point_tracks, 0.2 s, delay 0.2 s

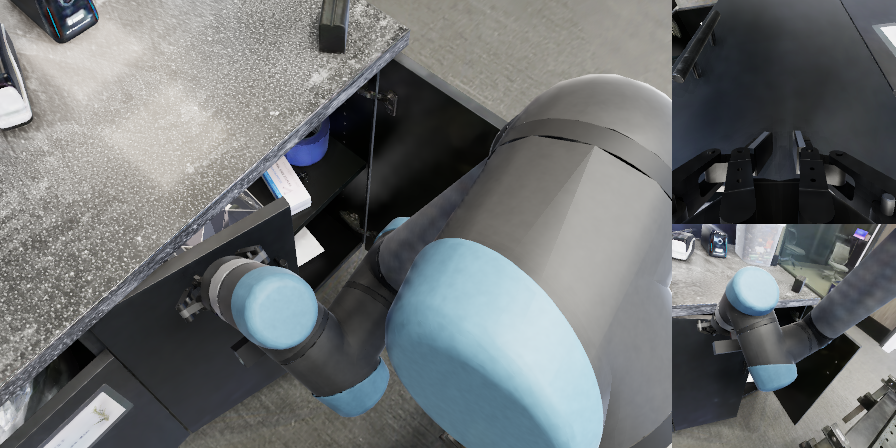R -169 71 911, -40 -4 92, -76 58 -30, 22. Camera 1154, 0 -47 -88
0: (233.5, 287.7, 0.801)
1: (223.3, 267.5, 0.917)
2: (198.0, 286.3, 0.904)

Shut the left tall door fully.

0: (228.1, 269.9, 0.821)
1: (214.0, 249.1, 0.935)
2: (189.5, 268.1, 0.921)
